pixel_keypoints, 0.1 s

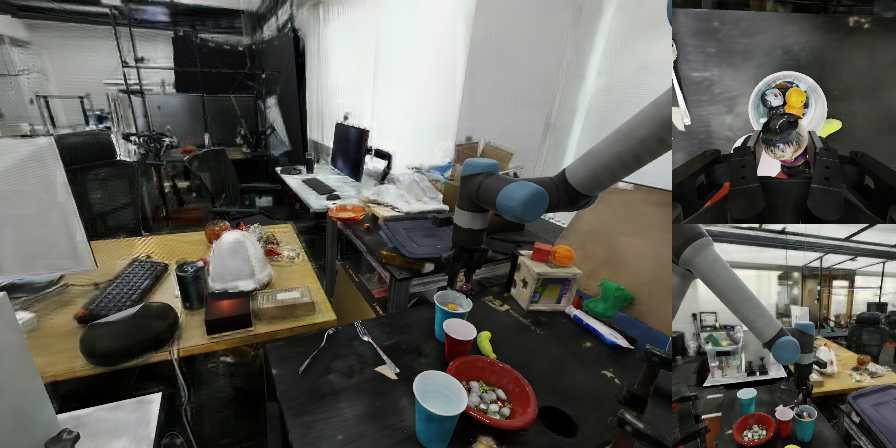R 312 143 818, -1 93 37, 92 -13 37, 39. Camera 619, 2 -93 -37

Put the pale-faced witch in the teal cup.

R628521512618587520623584503
